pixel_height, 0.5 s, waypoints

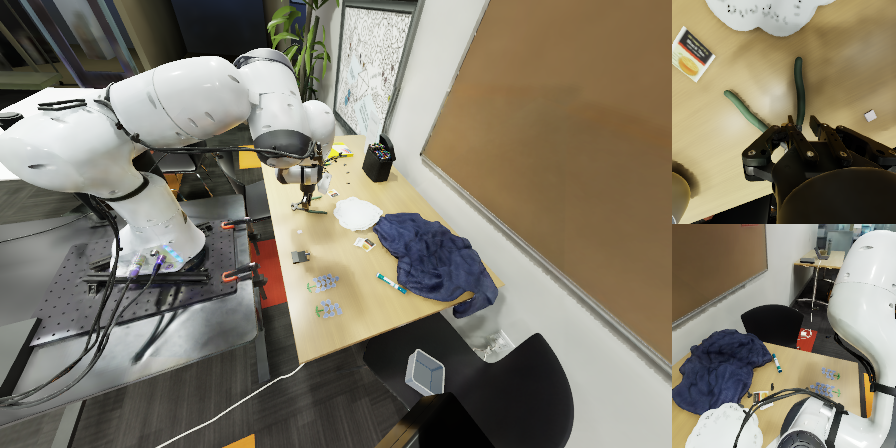R -73 719 786, 0 100 1, -17 1 -99, 36. Camera 754, 7 73 68, 99 -10 0

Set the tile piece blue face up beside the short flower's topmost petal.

R308224059517562523512
